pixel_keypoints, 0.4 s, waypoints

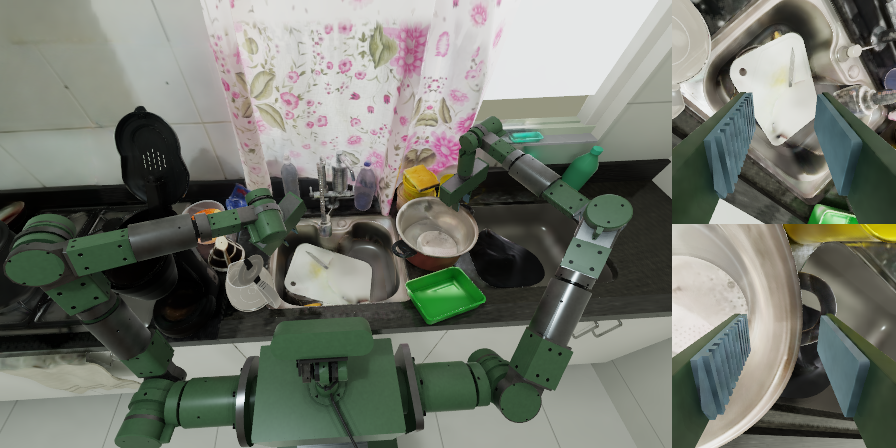R 424 -70 1004, 27 51 82, 80 -59 10, 42. L -134 35 845, 6 30 95, 59 -78 21, 38. Camera 1122, -2 -63 -78

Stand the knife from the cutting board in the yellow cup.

R607437483601471494610454493 L443500498460505499445532497
